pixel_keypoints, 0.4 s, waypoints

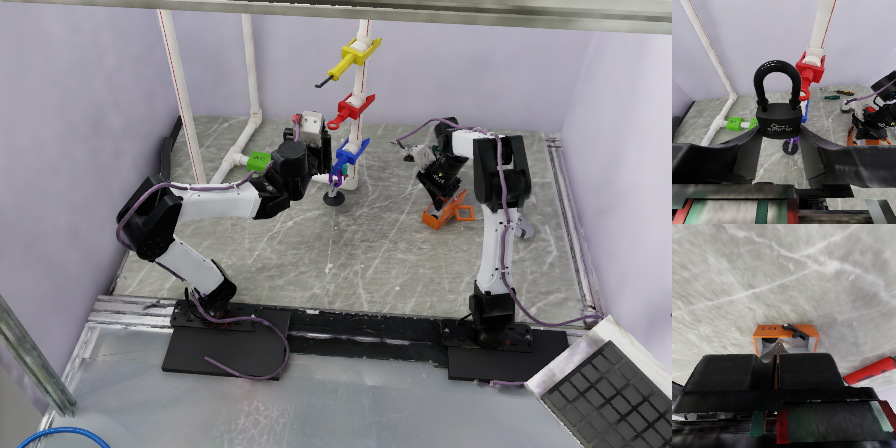R 263 -49 1561, -25 48 84, 65 -56 52, 0. L -46 -182 1383, 24 -71 66, 97 17 -16, 53. Camera 1165, -1 -68 -74

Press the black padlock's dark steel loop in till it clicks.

R620422489599462490603456490 L466434500486384503474381498
